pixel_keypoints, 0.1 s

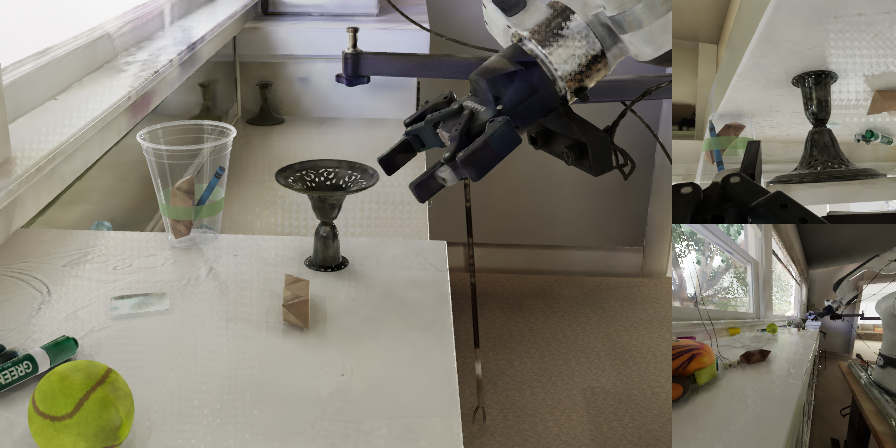R 56 -41 853, -80 60 -2, 27 32 -91, 88. Camera 344, 0 -93 -36

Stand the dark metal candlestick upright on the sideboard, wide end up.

R661321500542411498578458503
